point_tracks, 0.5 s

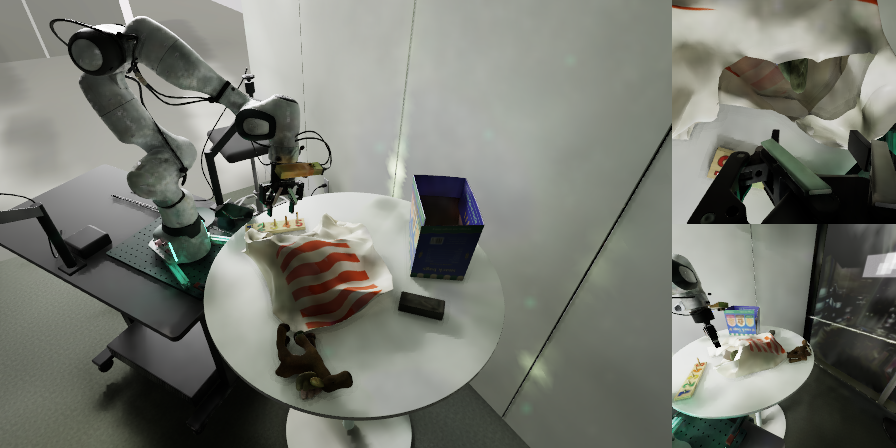R -174 -35 1181, -12 91 40, -81 14 -56, 71. Camera 857, 0 -79 -62
0: (283.2, 176.3, 1.133)
1: (293.4, 211.2, 1.207)
2: (267.3, 214.8, 1.155)

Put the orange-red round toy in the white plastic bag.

0: (282.3, 142.0, 1.142)
1: (288.4, 175.0, 1.235)
2: (263.6, 178.0, 1.180)
